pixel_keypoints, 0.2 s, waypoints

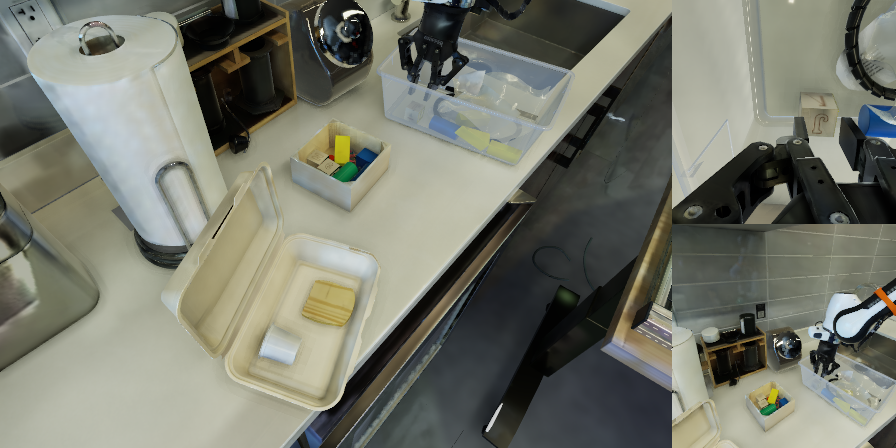R 168 -265 804, -13 68 72, 83 47 -29, 30. Camera 555, 0 -60 -80

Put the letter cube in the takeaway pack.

R604213500570295504599314497
